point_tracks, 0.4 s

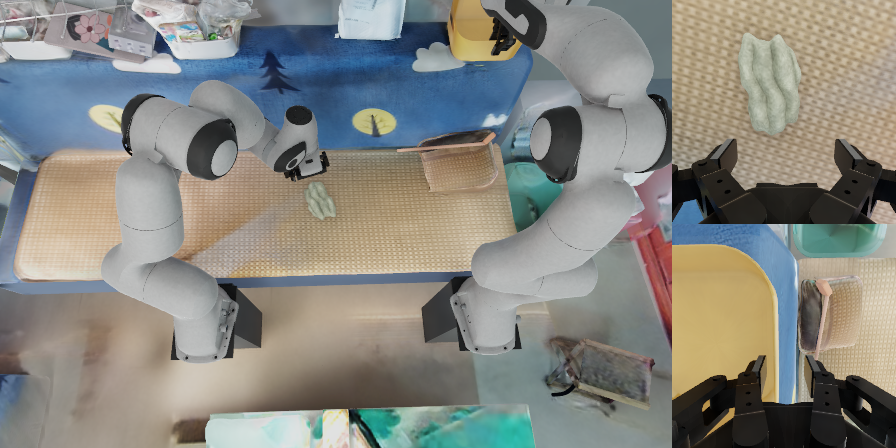R 432 -488 1129, 0 30 95, 2 95 -30, 35. L -94 -162 1381, 0 37 93, -95 29 -11, 85. Camera 1360, 0 -36 -93
0: (513.8, 8.1, 1.014)
1: (494.3, 35.1, 1.137)
2: (497.0, 51.8, 1.120)
10: (305.0, 156.4, 1.270)
11: (292.3, 179.6, 1.375)
12: (322.7, 170.8, 1.387)

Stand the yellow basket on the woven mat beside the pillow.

0: (511.6, 10.9, 1.029)
1: (493.4, 41.8, 1.147)
2: (494.4, 47.9, 1.142)
10: (305.0, 156.4, 1.270)
11: (292.3, 179.5, 1.375)
12: (322.7, 170.7, 1.387)
